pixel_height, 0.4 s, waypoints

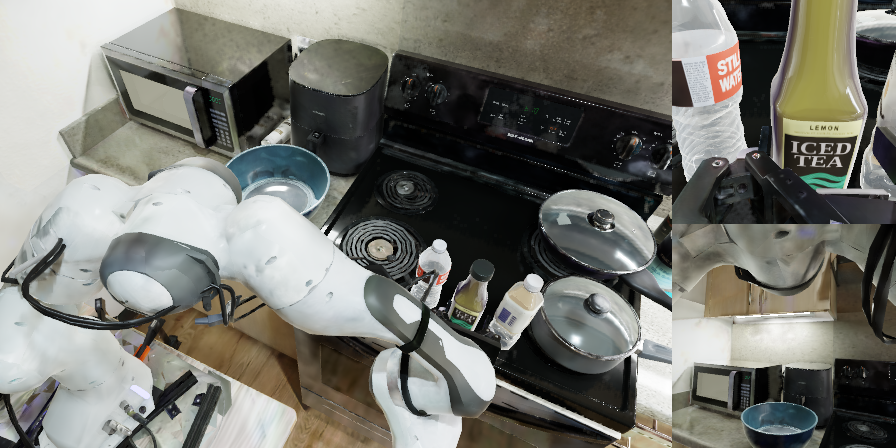R 274 774 451, 44 24 87, 89 -1 -45, 73. Camera 853, 1 75 66, 100 -1 0

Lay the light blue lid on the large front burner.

R443312118493483504501
